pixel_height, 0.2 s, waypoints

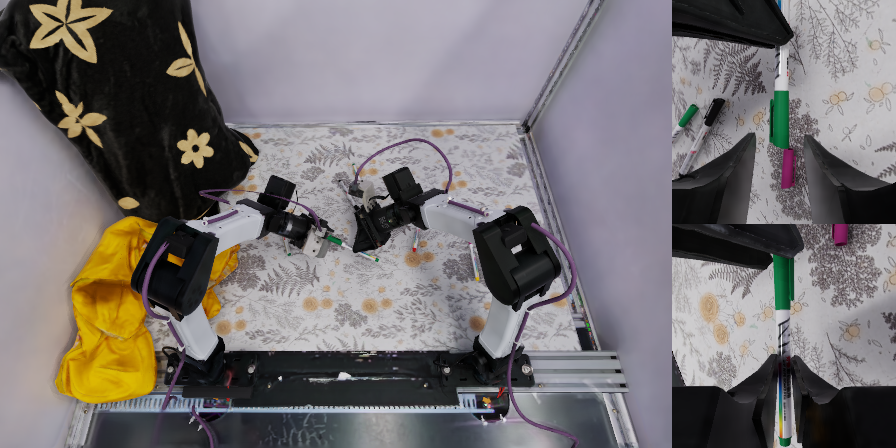R 38 893 455, -77 63 1, 41 49 76, 9. L -35 893 477, 82 57 -5, -39 50 -77, 33. Camera 972, -1 87 50, 100 2 0

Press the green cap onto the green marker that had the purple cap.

R375250076501505496491 L321235082494500504501
